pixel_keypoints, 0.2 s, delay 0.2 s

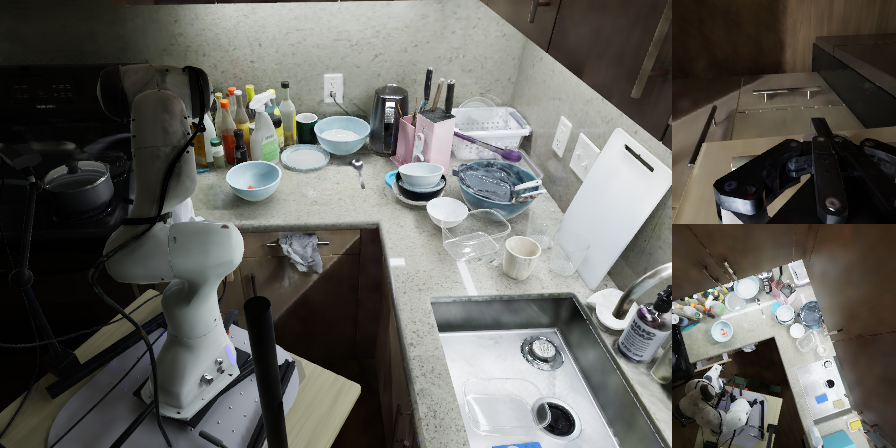R -452 166 1448, -11 70 71, -99 -7 -8, 0. Camera 919, 0 -79 -61

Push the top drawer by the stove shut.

R353520541362551547355550547
